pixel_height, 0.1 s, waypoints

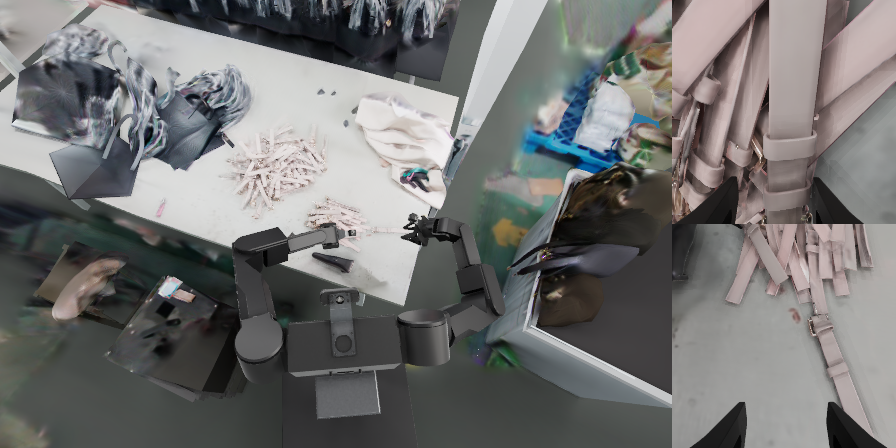R 242 1221 604, -73 64 23, 30 0 95, 40. L -57 1322 640, -5 91 42, 12 42 -90, 37. Camera 1354, -2 88 47, 100 2 0

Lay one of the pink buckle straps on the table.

R405233133500501500499 L329237030500500500494
